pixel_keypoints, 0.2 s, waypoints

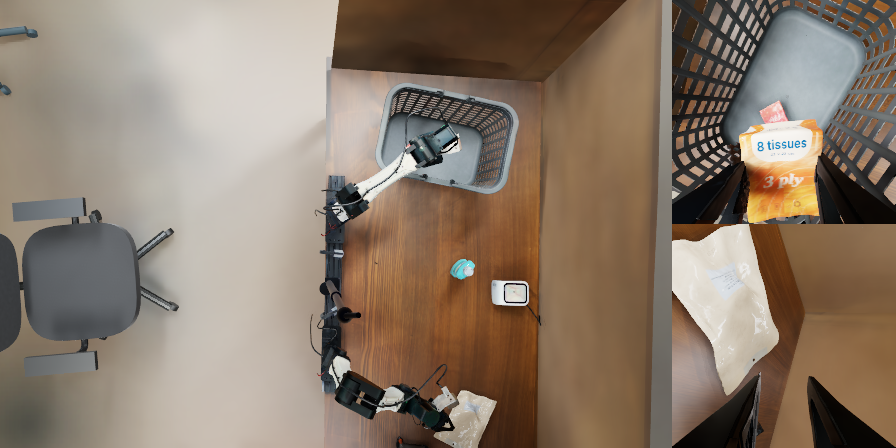R 389 694 1878, 73 53 43, 29 34 -90, 36. L 309 -246 1766, 27 -17 95, 28 96 9, 50. Camera 2009, 3 -2 -100

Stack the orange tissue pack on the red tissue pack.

R589778500606789502616808497 L589384518596395517588370519
